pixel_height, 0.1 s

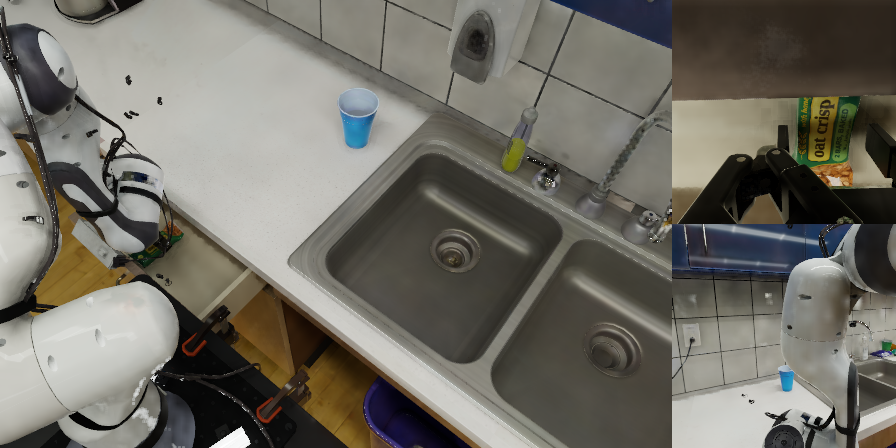R -422 1051 672, 15 97 19, -77 0 64, 60. Camera 1098, 0 83 56, 100 0 0

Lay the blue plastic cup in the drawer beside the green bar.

R157238060498500501500
